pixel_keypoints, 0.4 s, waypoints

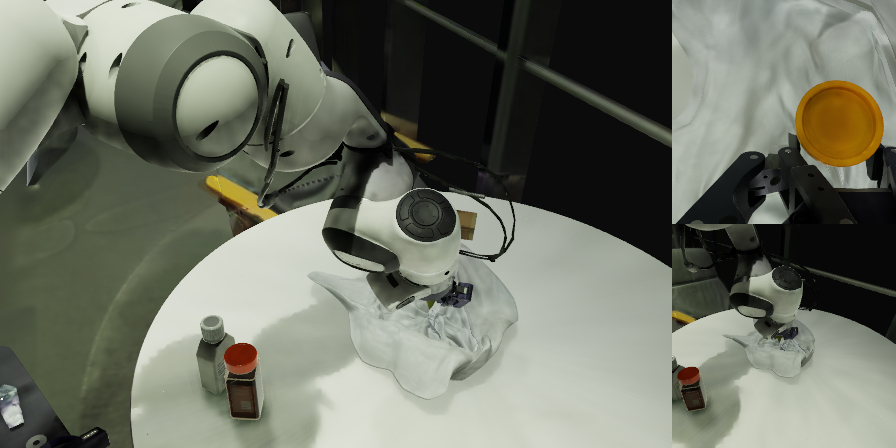R 161 132 964, 16 42 89, 96 16 -25, 42. Camera 648, 0 -85 -53

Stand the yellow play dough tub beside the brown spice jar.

R587566483583600479595604490
